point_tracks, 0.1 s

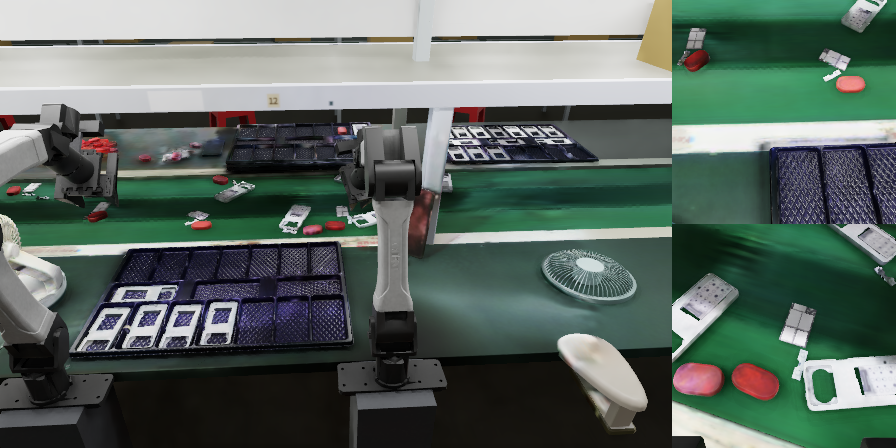R 56 -47 1273, -23 27 94, 93 -22 29, 28. L -528 -45 1048, -2 24 97, 100 -2 2, 73. Camera 677, 0 -88 -48
0: (369.9, 191.5, 1.161)
1: (348.7, 208.3, 1.266)
2: (365.0, 204.7, 1.280)
10: (70.0, 186.7, 0.931)
11: (119.8, 203.2, 1.049)
12: (77.6, 204.2, 1.047)

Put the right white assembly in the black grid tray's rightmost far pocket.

0: (370.8, 194.6, 1.196)
1: (349.0, 213.1, 1.297)
2: (364.4, 209.3, 1.313)
